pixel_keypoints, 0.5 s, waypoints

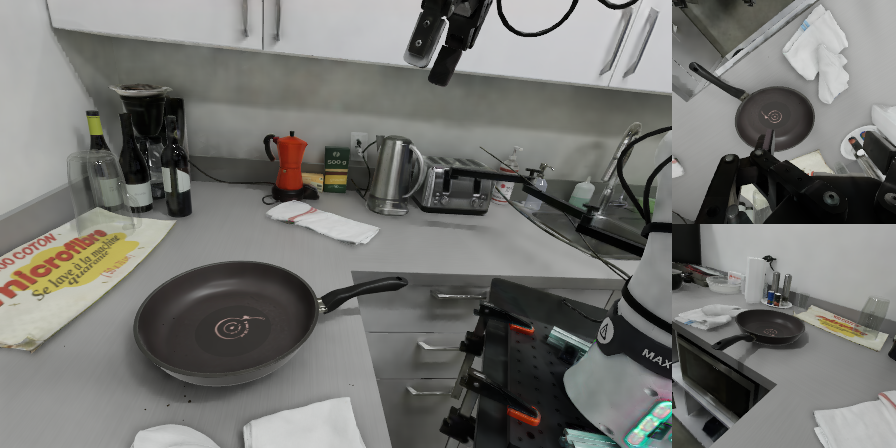R 86 -141 325, -35 86 37, -46 18 -87, 88. Camera 463, 9 -91 -41

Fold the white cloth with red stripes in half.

R611200913587348817541321952
